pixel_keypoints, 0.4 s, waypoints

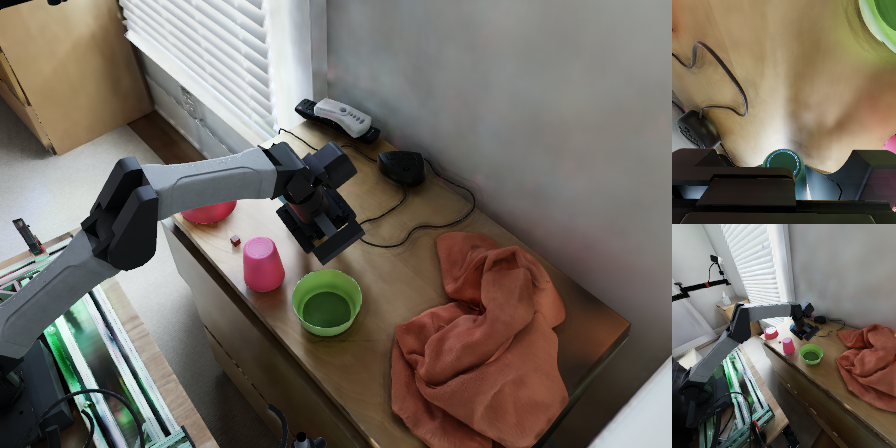R -48 -30 1122, 19 31 93, -80 60 -4, 60. Camera 881, 0 -64 -76

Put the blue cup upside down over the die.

R457420467483445469467464472
